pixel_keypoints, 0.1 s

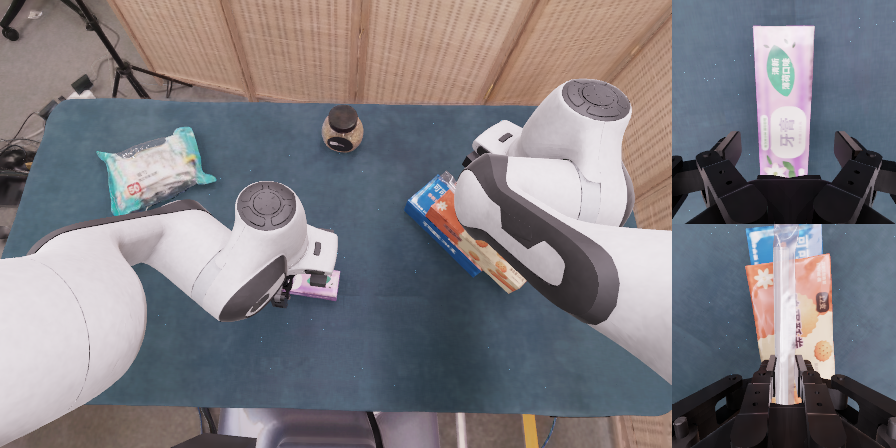R 278 -10 728, 1 38 93, 81 -55 22, 16. L -92 97 776, -3 37 93, -14 92 -37, 80. Camera 842, 0 -35 -94

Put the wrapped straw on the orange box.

R686454515650503514663486514 L448547514451612513460534513
